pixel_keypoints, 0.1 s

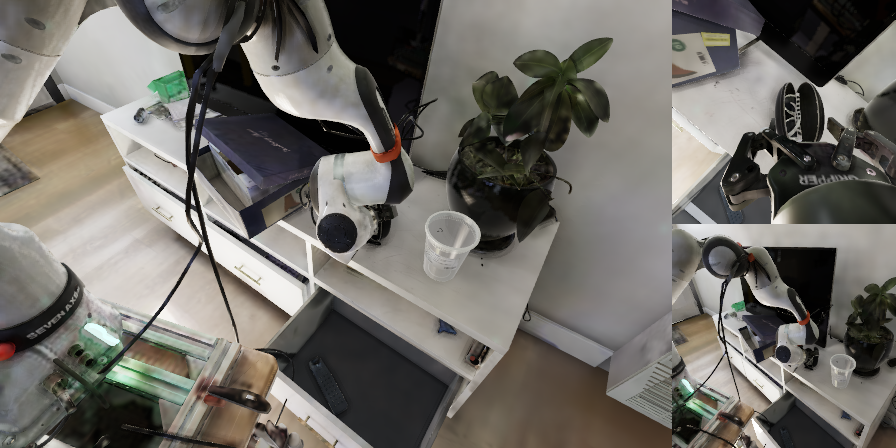R 87 -21 901, 25 -12 96, 93 -23 -28, 87. Camera 1203, 0 -69 -72

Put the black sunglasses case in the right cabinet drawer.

R526497510522494503547486514
